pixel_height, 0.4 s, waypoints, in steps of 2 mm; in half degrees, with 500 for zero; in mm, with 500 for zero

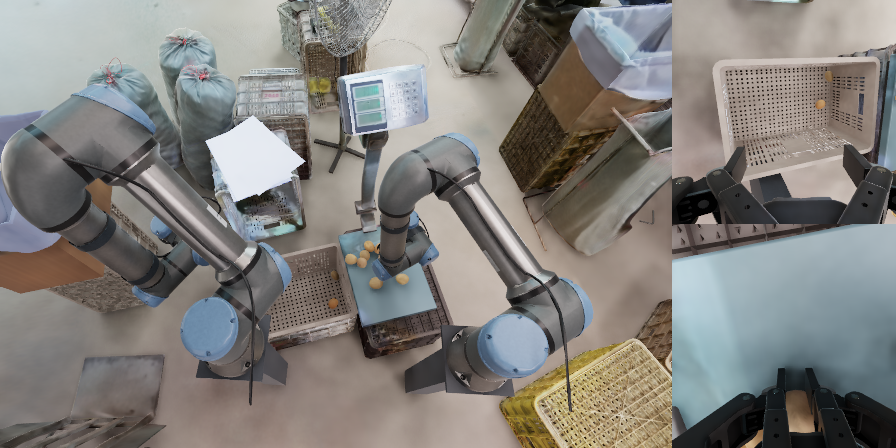R 230 1346 575, -6 100 -1, 8 0 -100, 20. L -360 1119 461, 29 95 7, 93 -30 21, 87. Camera 1708, 1 88 47, 100 -1 0

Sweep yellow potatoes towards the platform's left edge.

R382255182500500501501 L228259294
